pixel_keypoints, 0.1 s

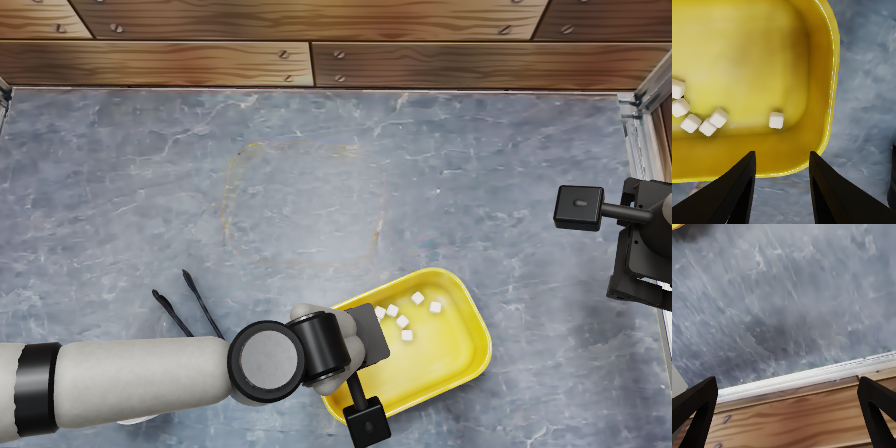R 332 39 580, 3 34 94, 31 -90 32, 89. L 0 161 645, -3 29 96, -94 32 -13, 34. Camera 777, -3 -33 -94

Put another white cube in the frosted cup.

R847496500778613501790489499 L529668512501686511543666510
